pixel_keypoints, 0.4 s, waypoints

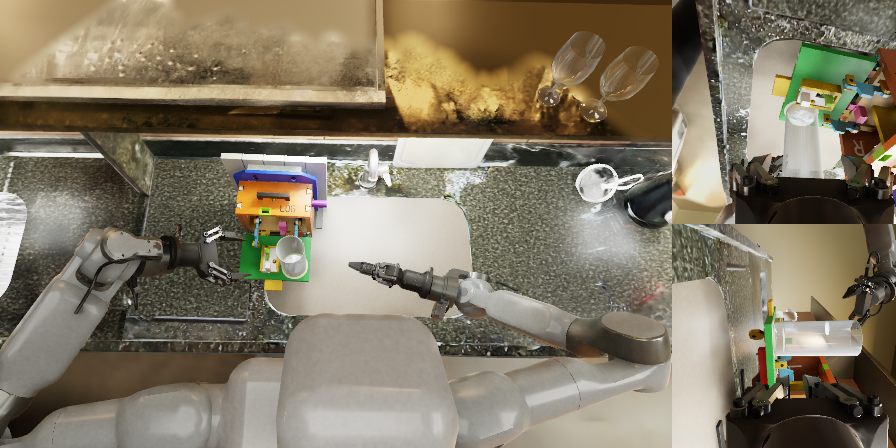R 41 100 1112, -97 -25 7, 2 -33 -94, 18. L -196 72 994, 68 9 73, -22 -92 32, 80. Camera 1217, 1 -33 -94

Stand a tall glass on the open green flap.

R564580500516565503517557497 L356545495403516495410581495
